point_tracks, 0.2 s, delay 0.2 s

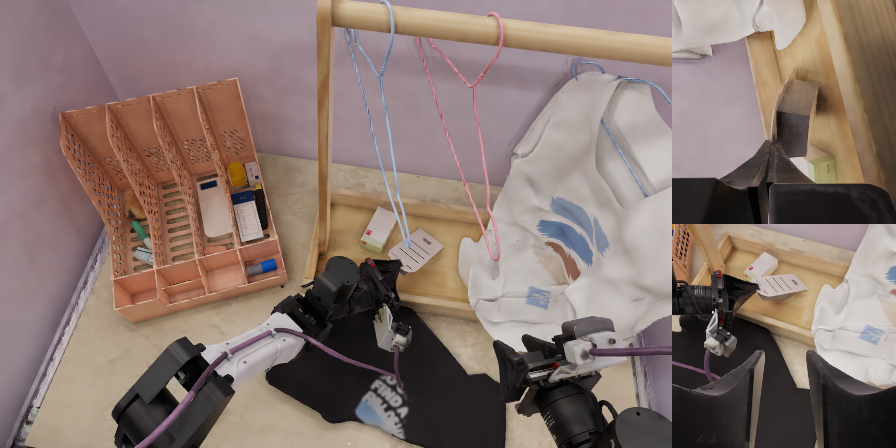R 234 155 593, -19 -69 70, 98 -16 11, 35. L 118 84 874, 86 -14 49, -27 69 68, 0. Camera 912, 1 -47 -88
0: (565.9, 436.9, 0.509)
1: (495.6, 347.5, 0.590)
2: (535.5, 339.4, 0.596)
10: (344.1, 280.7, 0.816)
11: (395.6, 271.0, 0.881)
12: (399.3, 264.6, 0.867)

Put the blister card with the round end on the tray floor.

0: (565.8, 436.9, 0.509)
1: (495.1, 347.6, 0.590)
2: (535.8, 339.4, 0.596)
10: (348.6, 279.3, 0.830)
11: (399.8, 269.2, 0.892)
12: (403.5, 263.0, 0.878)
